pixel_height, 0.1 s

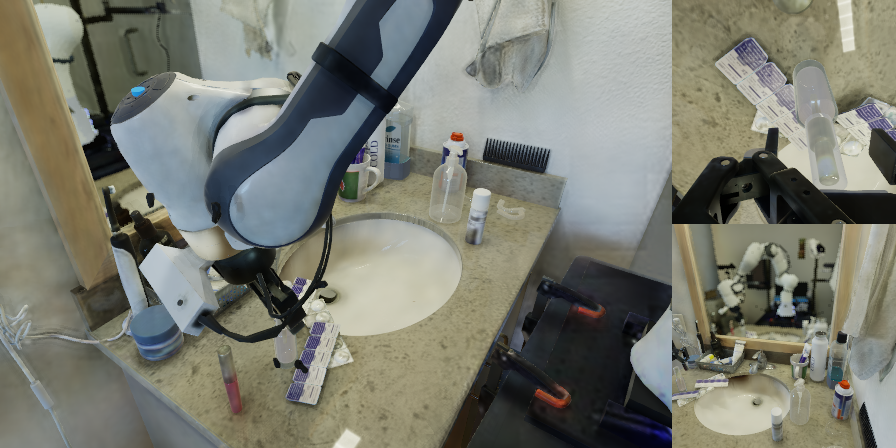R -81 415 444, 26 94 21, -63 -1 78, 68. Camera 511, -1 52 85, 100 1 0

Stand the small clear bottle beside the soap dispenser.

R283316094498501503460
